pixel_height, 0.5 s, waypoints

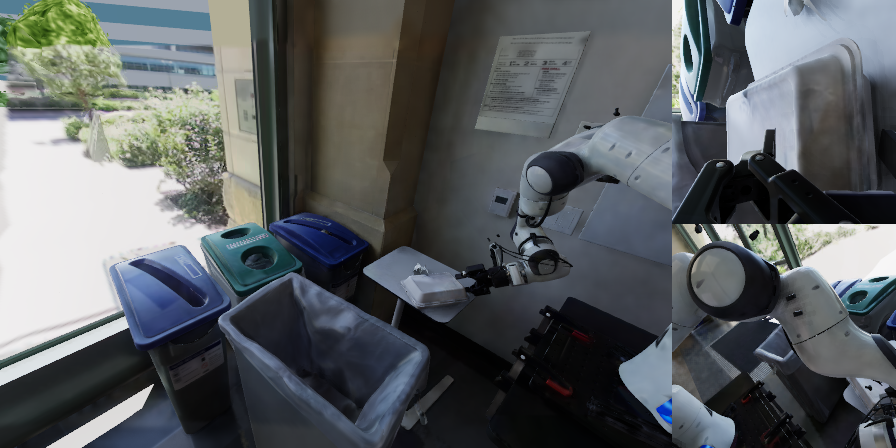R 514 640 838, -87 46 20, 48 87 8, 76. Camera 698, 3 44 90, 100 -6 0

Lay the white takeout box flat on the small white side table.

R468282078499505494500
